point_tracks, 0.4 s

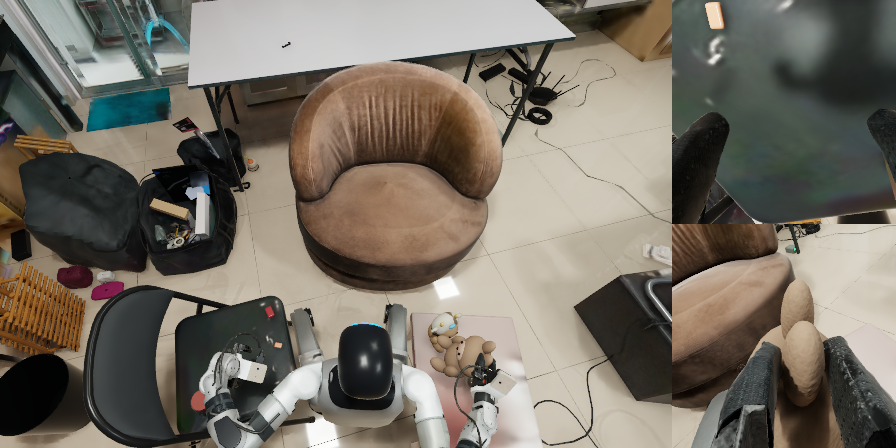R 419 380 974, 34 -60 72, 86 52 2, 20. L -270 417 1032, 7 39 92, -25 90 -36, 74. Camera 1637, -1 -57 -82
0: (484.9, 402.4, 0.888)
1: (480.5, 356.9, 0.974)
2: (492.6, 364.2, 0.975)
10: (230.0, 364.7, 0.922)
11: (238.8, 382.5, 1.015)
12: (249.7, 349.1, 1.049)

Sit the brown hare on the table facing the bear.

0: (495.1, 413.8, 0.875)
1: (503.2, 373.6, 0.957)
2: (509.6, 378.6, 0.953)
10: (222.4, 370.8, 0.908)
11: (227.4, 392.4, 0.992)
12: (235.0, 357.2, 1.036)
